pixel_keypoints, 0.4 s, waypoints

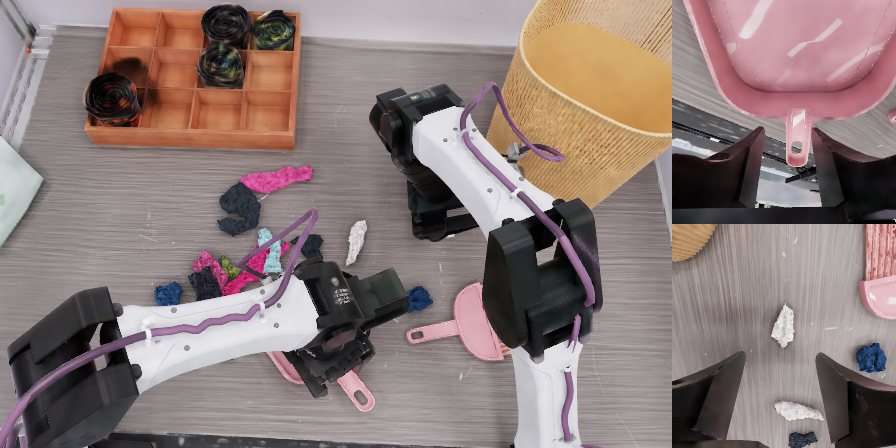R 157 -16 884, 48 36 80, -1 91 -41, 74. L 0 209 801, -5 41 91, 81 -52 28, 48. Camera 863, 2 -40 -92

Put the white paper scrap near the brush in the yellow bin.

R575450539600451536605536538 L451669402490664415436683437
